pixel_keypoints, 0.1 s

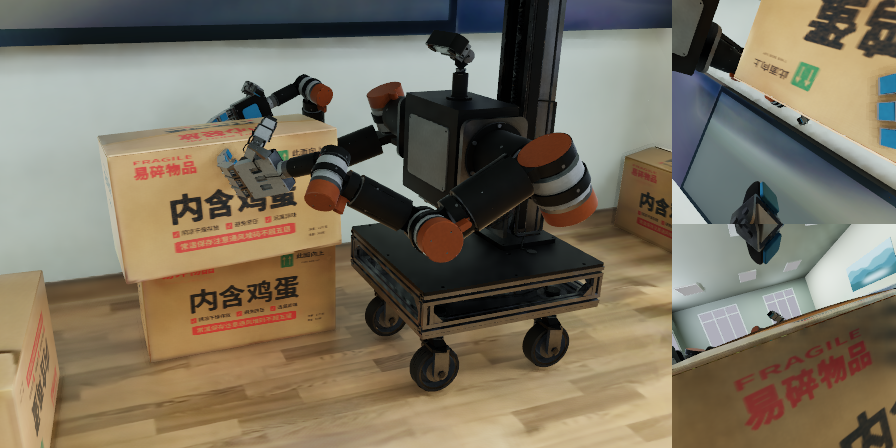R -267 -352 2044, 42 19 -89, 48 -87 5, 142, tips -101 -34 150, -171 -210 119, -143 -230 115, -113 -247 114. L -182 -214 1667, 31 -64 70, -47 54 70, 140, tips -104 36 147, -154 200 130, -123 215 130, -94 233 128. Camera 1111, 0 -94 -34

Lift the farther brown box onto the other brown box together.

R402326500400363500426294501t500499500m500500500r500500500 L408414502415402503442339500t500500500m500501500r500501500
